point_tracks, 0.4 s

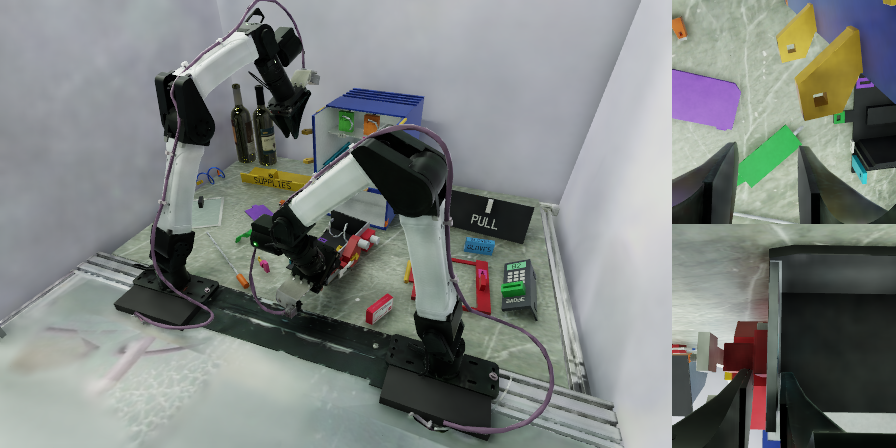R -8 94 859, 28 45 85, -84 -32 45, 10. L -118 -249 978, 34 58 74, 79 25 -56, 27. Camera 627, 0 -82 -58
0: (316.1, 243.1, 0.758)
1: (337.8, 266.2, 0.853)
2: (327.4, 261.6, 0.866)
10: (271.1, 93.9, 0.889)
11: (298.6, 132.4, 0.965)
12: (286.1, 130.5, 0.991)

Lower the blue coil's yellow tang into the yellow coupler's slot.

0: (316.1, 244.2, 0.760)
1: (335.7, 267.0, 0.856)
2: (328.7, 263.8, 0.865)
10: (268.1, 93.0, 0.899)
11: (293.6, 130.7, 0.982)
12: (279.8, 129.5, 1.002)
